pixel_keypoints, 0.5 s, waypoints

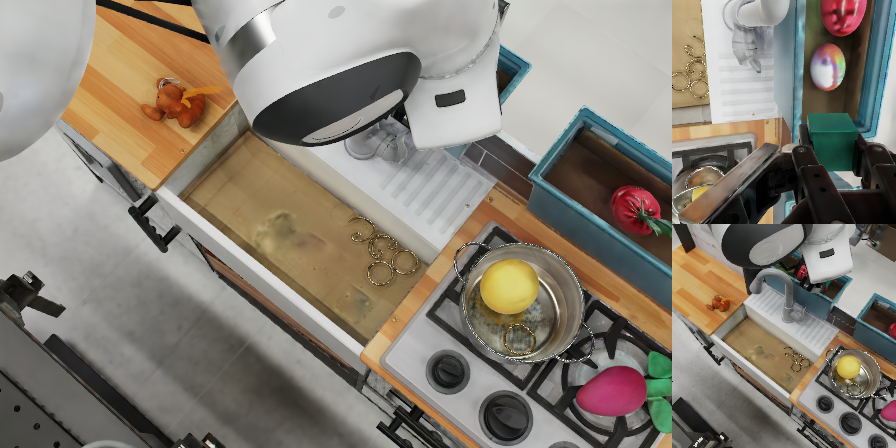R 115 -136 720, 22 4 97, 56 -82 -9, 29. Camera 984, 0 -30 -95

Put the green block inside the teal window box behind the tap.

R634234609638296588648272592
